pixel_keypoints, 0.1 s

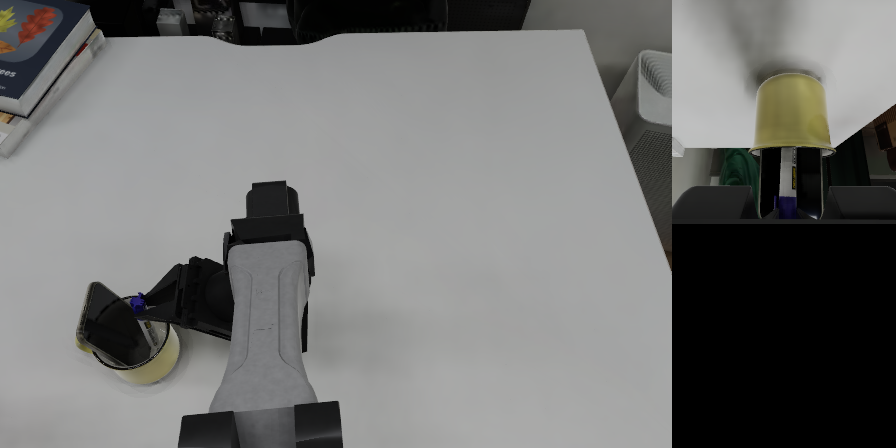R -218 95 667, -75 35 56, 1 86 -51, 13. Camera 771, 1 -52 -86

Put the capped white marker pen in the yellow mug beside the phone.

R379591519315625511313649520
